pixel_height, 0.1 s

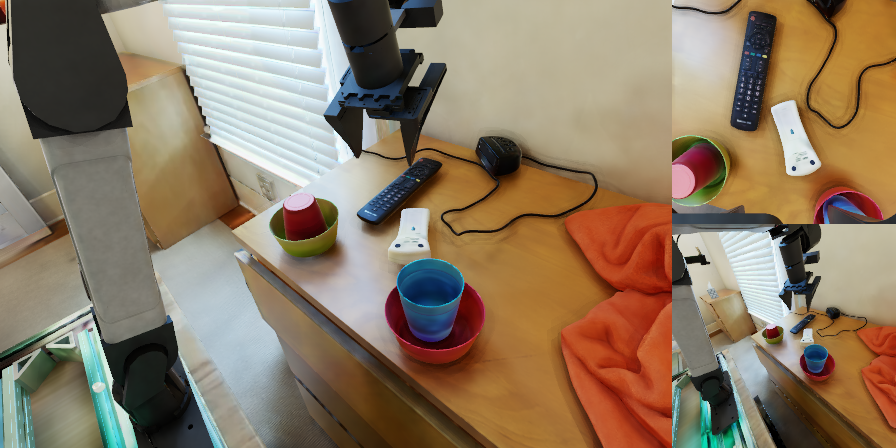R 16 263 470, 17 95 27, 86 0 -52, 73. Camera 453, -10 61 78, 99 17 0

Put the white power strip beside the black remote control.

R380152192498503501501
